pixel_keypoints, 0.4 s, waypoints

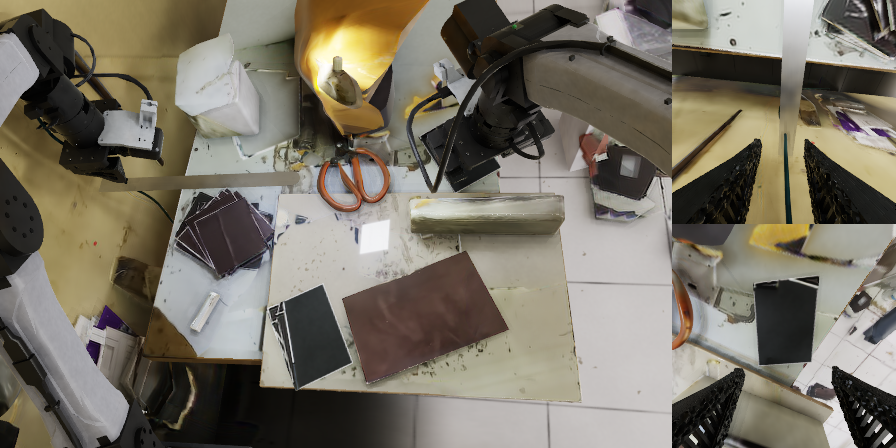R 192 -90 732, 6 27 96, 90 -42 6, 94. L -321 -89 819, 15 41 90, -1 91 -41, 45. Camera 690, -15 -43 -89

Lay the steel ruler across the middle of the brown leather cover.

R653335515599422514673370511 L246349512287448508296397508
